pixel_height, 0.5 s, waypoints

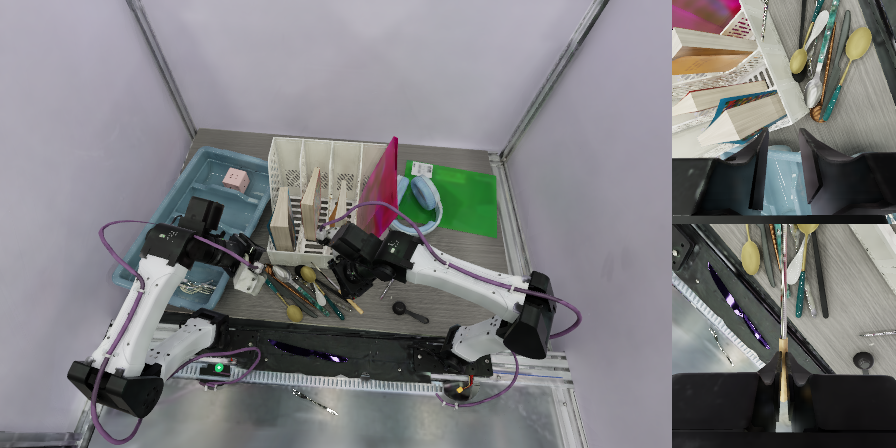R 34 802 290, -42 90 14, 71 23 66, 5. L -171 753 358, 68 72 12, -43 53 -73, 30. Camera 978, 1 86 51, 100 -2 0

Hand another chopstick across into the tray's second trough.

R322282199494480508495 L268263226506510490501
